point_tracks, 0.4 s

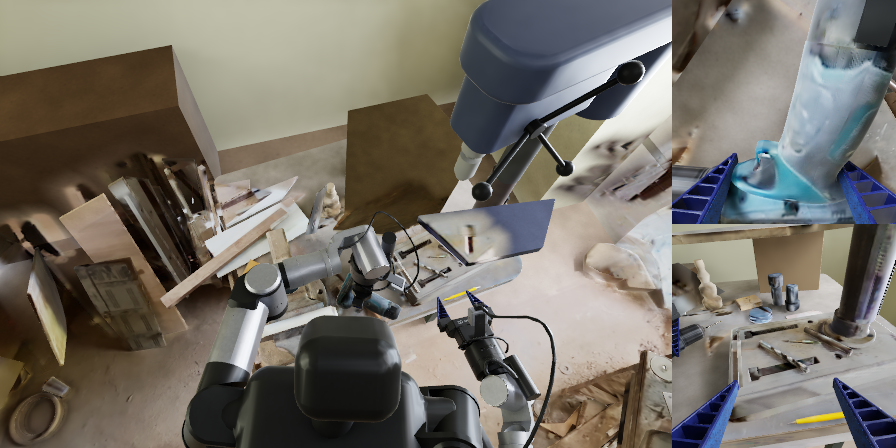R 329 203 1122, -23 -71 67, 97 -20 12, 85. L 84 204 1213, 7 52 85, -30 83 -47, 87. Camera 1212, -1 -48 -88
0: (473.4, 335.1, 1.042)
1: (436.0, 301.0, 1.116)
2: (471.2, 292.5, 1.128)
10: (363.5, 275.3, 1.110)
11: (358.9, 307.8, 1.187)
12: (368.5, 275.6, 1.238)

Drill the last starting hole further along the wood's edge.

0: (473.3, 335.1, 1.042)
1: (435.8, 301.0, 1.116)
2: (471.2, 292.5, 1.128)
10: (364.0, 273.4, 1.127)
11: (356.7, 301.0, 1.213)
12: (367.0, 274.4, 1.253)
